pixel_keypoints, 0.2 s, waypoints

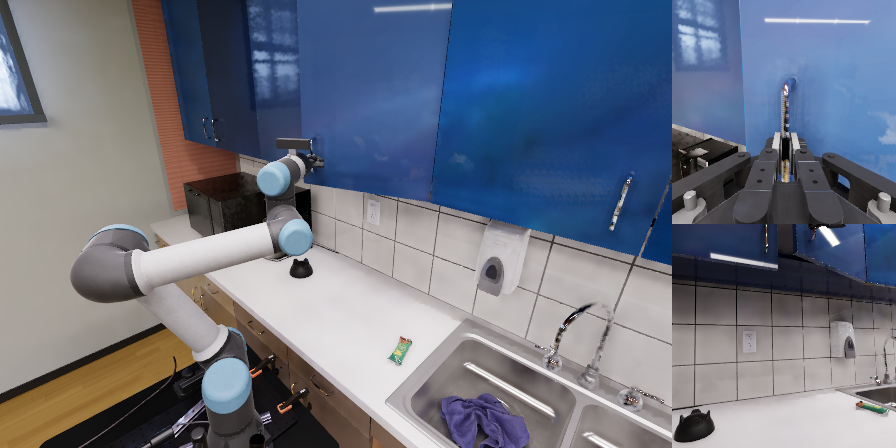R -79 -209 1038, 26 -36 90, 97 10 -24, 7. Camera 872, 0 -92 -38

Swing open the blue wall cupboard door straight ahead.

R461417476469404478476403481
